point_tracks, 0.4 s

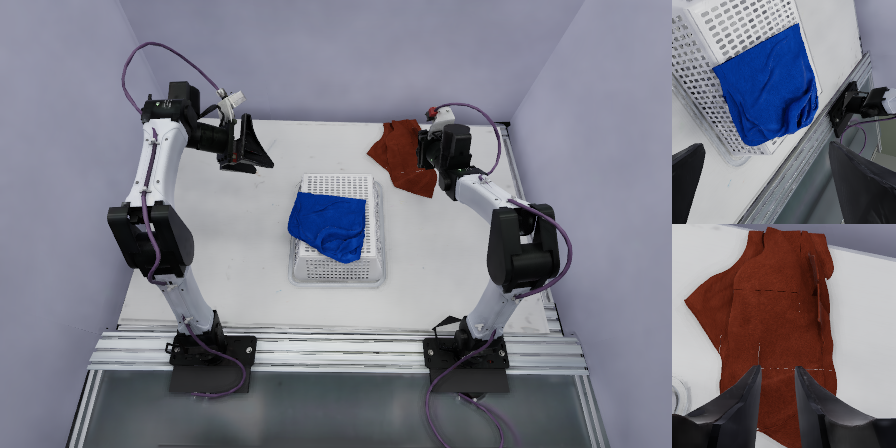R 240 -205 1031, -18 -58 79, 98 -17 9, 26. L -175 -137 861, 81 8 59, 59 -3 -81, 87. Camera 961, 2 -45 -89
0: (440.5, 170.0, 0.935)
1: (415.2, 151.0, 1.028)
2: (431.0, 148.5, 1.033)
10: (207.6, 154.8, 0.790)
11: (270.4, 160.5, 0.818)
12: (250.6, 167.9, 0.904)

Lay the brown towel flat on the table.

0: (435.3, 166.8, 0.945)
1: (411.0, 147.2, 1.037)
2: (426.5, 145.0, 1.041)
10: (207.6, 154.7, 0.790)
11: (270.5, 160.5, 0.818)
12: (250.6, 168.0, 0.904)
